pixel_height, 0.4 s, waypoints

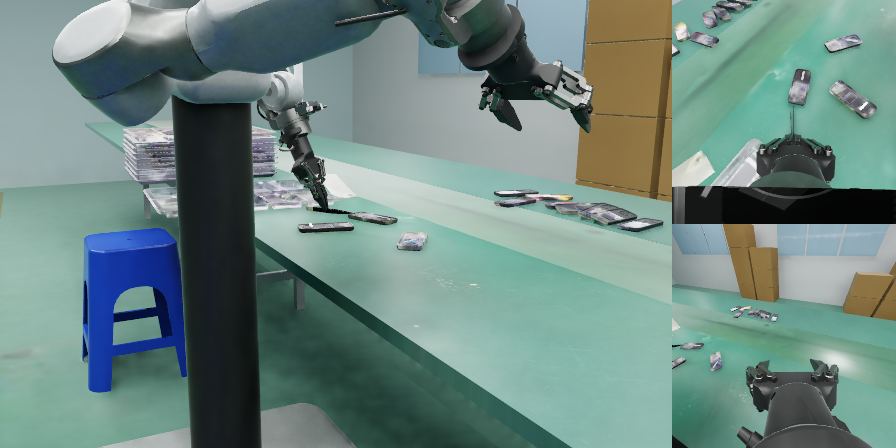R 267 60 817, 57 57 58, 73 -2 -69, 89. L -26 287 1479, 38 89 -23, -52 0 -85, 7. Camera 300, 0 22 98, 100 0 0

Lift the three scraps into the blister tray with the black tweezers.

L325195042500500500499
